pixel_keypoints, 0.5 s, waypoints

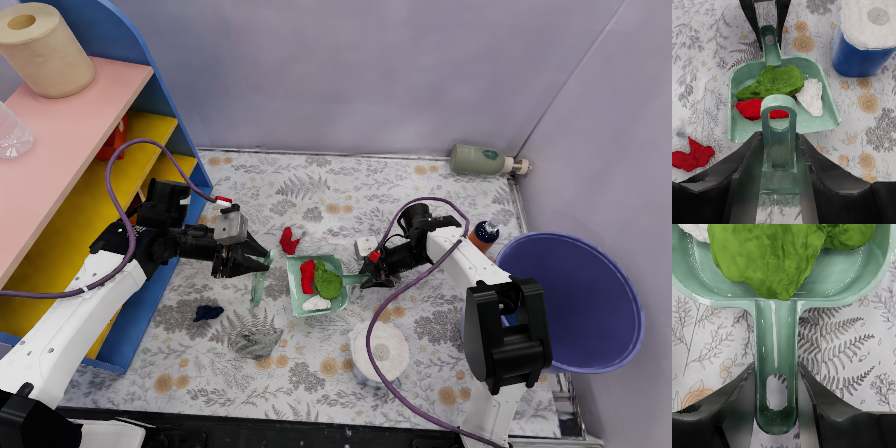R 61 128 844, -84 38 37, -18 -86 47, 26. L -134 67 682, 93 16 34, 3 87 -50, 20. Camera 864, 2 -49 -87

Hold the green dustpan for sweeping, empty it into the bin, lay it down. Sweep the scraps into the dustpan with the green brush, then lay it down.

R577559477528586495528574481 L362527499430532519428518503
